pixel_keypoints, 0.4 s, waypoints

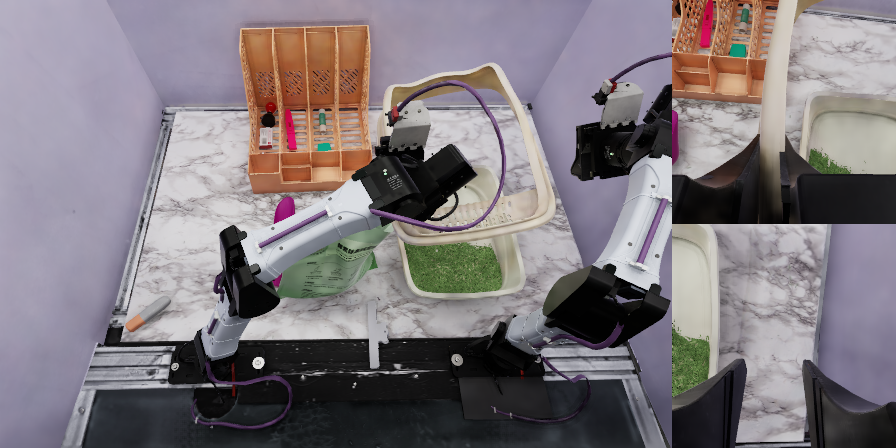R 495 -116 800, 4 -22 97, 98 -18 -8, 45. L 101 -119 768, -11 -64 76, 99 -13 4, 11. Camera 928, 1 -50 -87

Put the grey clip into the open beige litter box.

R788421501730418501767408500 L542435489539382490529384493
